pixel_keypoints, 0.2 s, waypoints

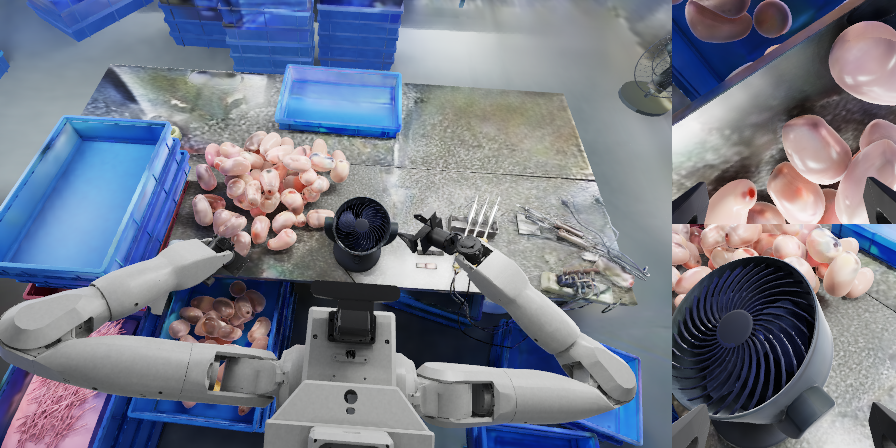R 230 7 1146, -67 -33 67, 68 -64 37, 83. L -362 124 1236, -13 25 96, -81 -59 4, 80. Camera 1304, 2 -50 -87

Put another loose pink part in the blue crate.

R605523501561520499583487502 L388506512381502510405532511
